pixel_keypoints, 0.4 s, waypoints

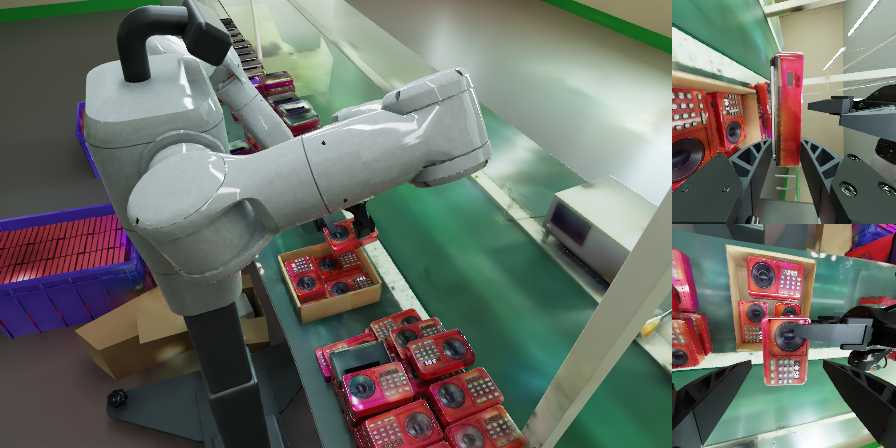R 38 -9 1023, 1 57 82, -41 -75 52, 89. L -9 20 1070, 40 72 -57, -3 -61 -79, 33. Camera 878, 0 -75 -67

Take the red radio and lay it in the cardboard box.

R517462536526537533506484531 L477461500496510512496517488
